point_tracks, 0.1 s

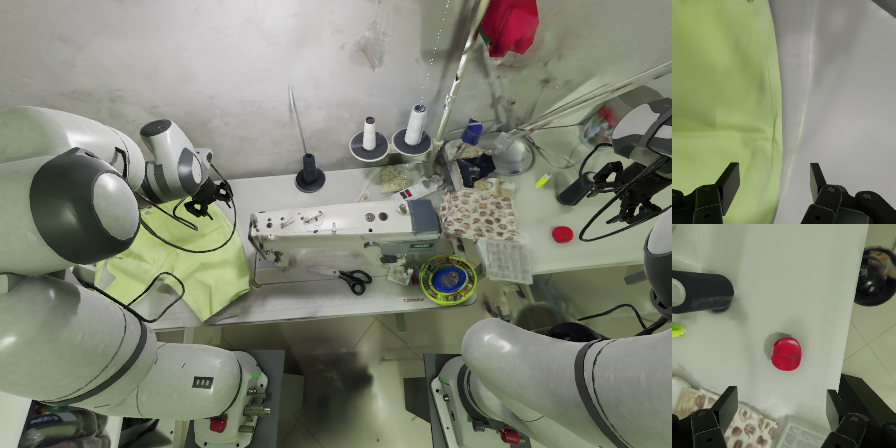R 665 -39 734, 6 47 88, 19 86 -47, 75. L -376 -42 944, 6 47 88, 79 -56 25, 62. Camera 890, -5 -47 -88
0: (642.5, 179.4, 0.628)
1: (589.8, 192.9, 0.757)
2: (613.3, 224.7, 0.712)
10: (202.5, 189.4, 0.839)
11: (230.6, 204.0, 0.955)
12: (208.1, 217.9, 0.934)

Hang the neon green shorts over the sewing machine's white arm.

0: (644.2, 177.9, 0.624)
1: (590.5, 191.7, 0.752)
2: (614.2, 223.7, 0.707)
10: (203.0, 190.0, 0.844)
11: (230.8, 204.4, 0.960)
12: (208.6, 218.3, 0.939)
